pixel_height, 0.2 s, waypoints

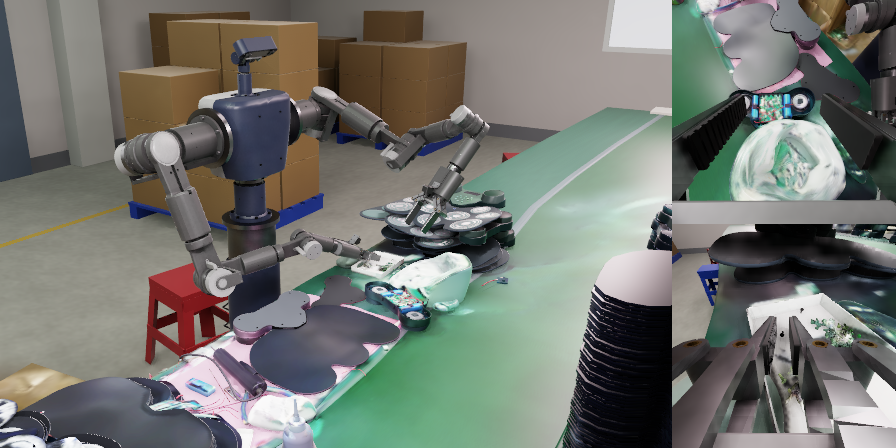R 130 852 2013, 73 42 55, 60 0 -80, 13. L 225 640 1726, -57 77 -30, -47 -1 88, 73. Camera 873, 0 34 94, 100 0 0

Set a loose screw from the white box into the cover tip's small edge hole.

R374258018500500500501 L415228233500500500502
